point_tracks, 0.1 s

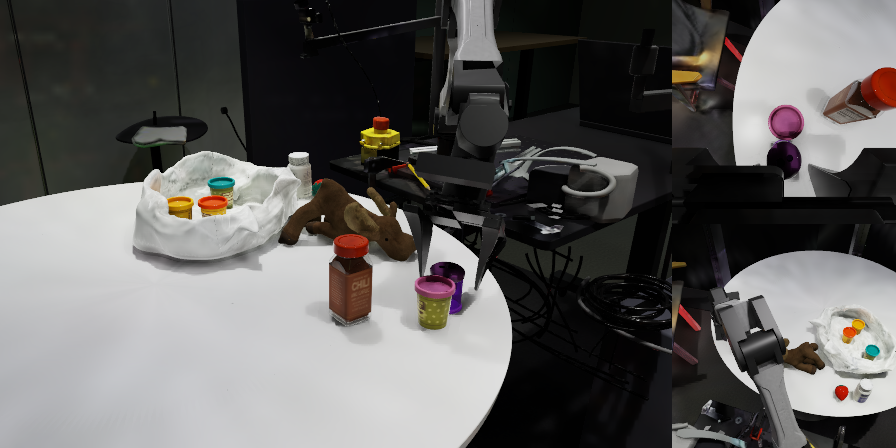R 155 70 837, -26 95 -15, -91 -19 37, 73. Camera 414, 0 -93 -37
0: (470.6, 191.8, 0.854)
1: (484.2, 283.2, 0.820)
2: (417.5, 267.8, 0.854)

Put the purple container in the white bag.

0: (468.8, 191.4, 0.839)
1: (485.0, 282.8, 0.793)
2: (415.1, 268.9, 0.829)
